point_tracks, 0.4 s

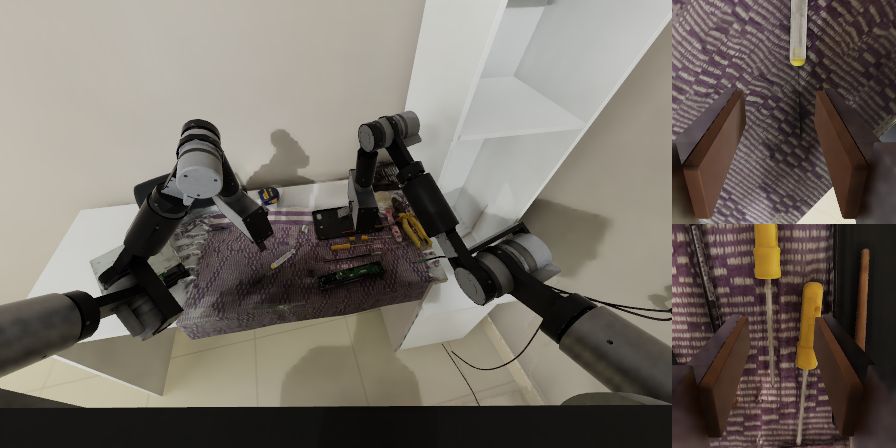R 58 25 749, -3 66 75, -11 -74 66, 28. L -188 45 652, 7 61 79, 72 52 -46, 29. Base. Head 0 49. Camera 634, 0 -66 -75
0: (361.3, 201.3, 0.659)
1: (358.4, 239.9, 0.733)
2: (355.6, 226.5, 0.765)
10: (239.9, 210.3, 0.557)
11: (263.6, 248.4, 0.641)
12: (251.4, 237.2, 0.664)
base: (0.000, 0.000, 0.000)
head: (0.000, 0.848)

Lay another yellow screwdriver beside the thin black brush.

0: (346.0, 203.8, 0.649)
1: (341.7, 242.9, 0.722)
2: (339.2, 228.8, 0.754)
10: (239.8, 210.3, 0.557)
11: (263.5, 248.5, 0.641)
12: (251.3, 237.2, 0.664)
head: (0.000, 0.847)
